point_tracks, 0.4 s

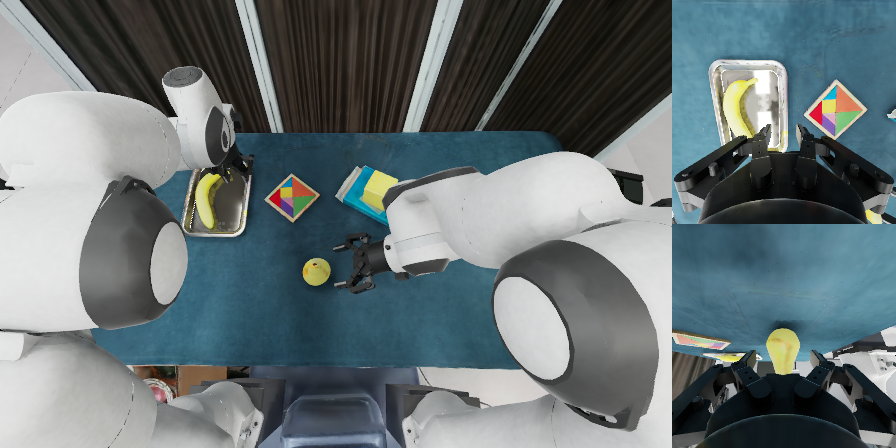R 4 110 830, -81 26 52, 4 91 -41, 85. L -269 -126 876, 1 41 91, 100 1 -1, 40. Camera 869, -1 -41 -91
0: (378.9, 257.1, 0.767)
1: (336.7, 247.7, 0.851)
2: (338.2, 287.6, 0.808)
10: (221.2, 149.1, 0.767)
11: (246.9, 177.0, 0.875)
12: (224.7, 176.9, 0.876)

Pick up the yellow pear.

0: (366.5, 260.2, 0.785)
1: (326.3, 250.6, 0.869)
2: (327.2, 289.8, 0.826)
10: (221.1, 149.0, 0.766)
11: (246.8, 177.1, 0.875)
12: (224.7, 176.9, 0.876)
